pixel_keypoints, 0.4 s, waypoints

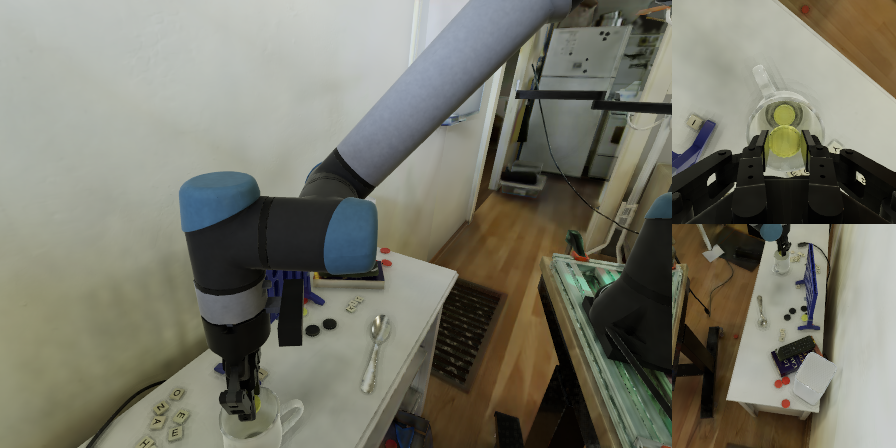R -118 233 440, -1 91 42, 7 41 -91, 29. Camera 525, 1 -91 -42

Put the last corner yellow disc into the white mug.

R404659506416751476413772536
